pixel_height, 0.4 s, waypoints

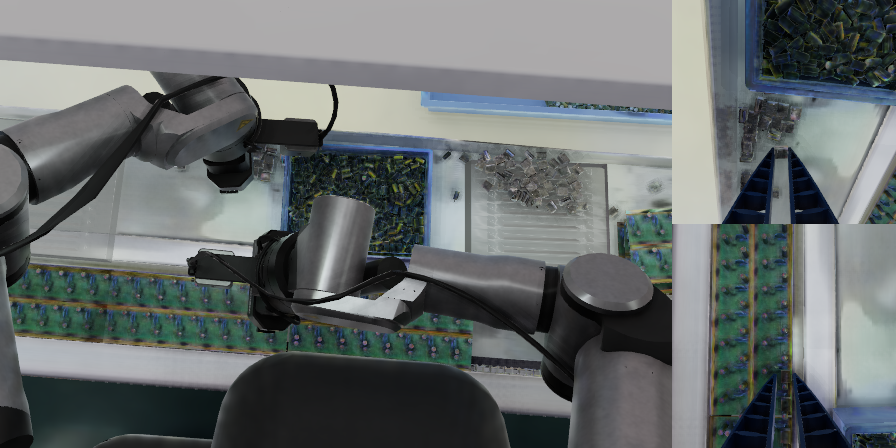R -102 1101 137, -38 93 2, 6 0 100, 15. L -134 1096 302, 4 100 0, 7 0 -100, 12. Camera 1127, 0 98 20, 100 0 0

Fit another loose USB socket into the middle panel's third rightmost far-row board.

R280286073493494530507 L222146083505536463495
